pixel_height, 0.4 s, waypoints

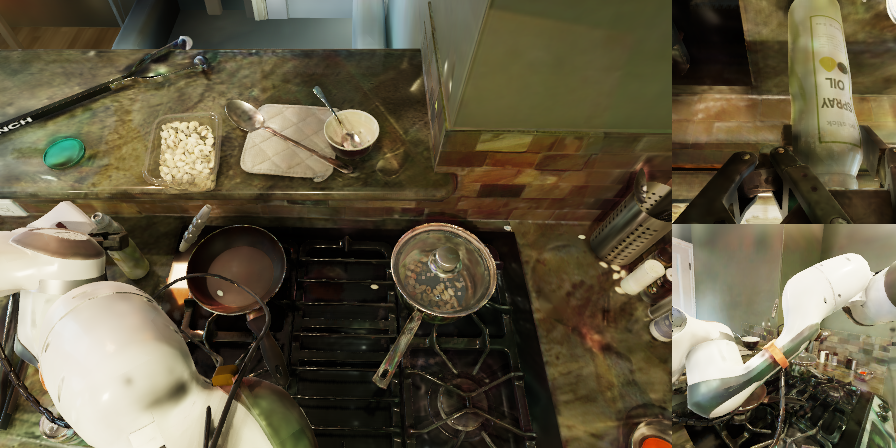R -457 730 447, 2 77 64, -100 1 2, 51. Camera 875, -1 84 54, 100 1 0

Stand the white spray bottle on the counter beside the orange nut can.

R109232143504502501468
